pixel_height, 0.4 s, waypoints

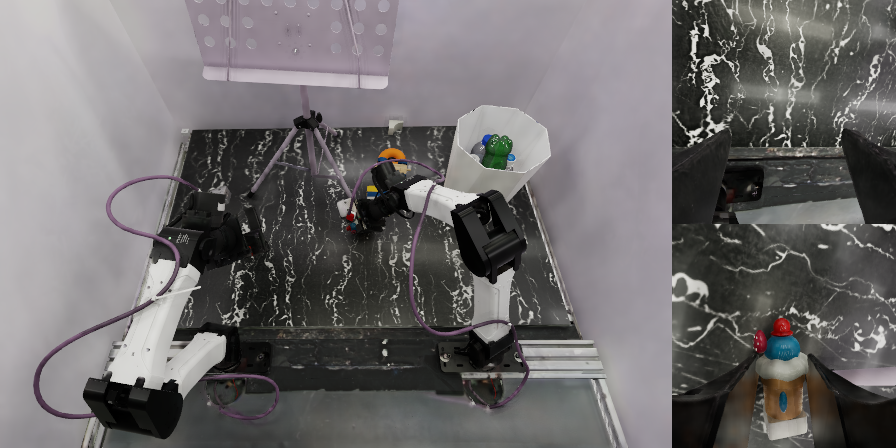R 42 902 533, -70 71 -3, -29 -25 93, 38. L -220 761 383, 14 84 52, 94 -28 19, 92. Camera 950, -2 86 51, 100 2 0

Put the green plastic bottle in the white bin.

R358228042496469504494 L247251189500500500501
